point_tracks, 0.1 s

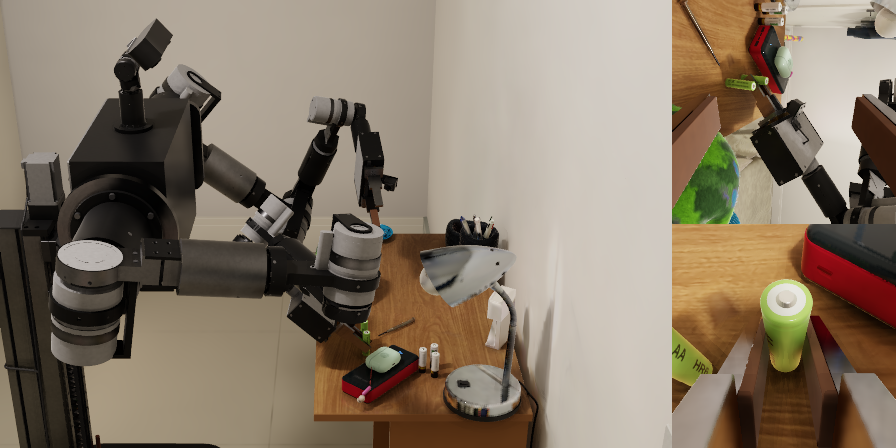R 53 226 1968, 75 62 22, -9 43 -90, 13. L 84 -24 2120, 12 75 -65, 5 -66 -75, 58. Camera 1083, 0 -90 -43
0: (316.3, 304.4, 1.941)
1: (364.3, 338.1, 1.983)
2: (363.2, 347.4, 1.953)
10: (368.8, 170.4, 2.198)
11: (378.7, 199.6, 2.091)
12: (375.6, 224.9, 2.150)

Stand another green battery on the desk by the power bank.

0: (316.3, 304.3, 1.941)
1: (364.3, 338.5, 1.982)
2: (363.3, 346.7, 1.955)
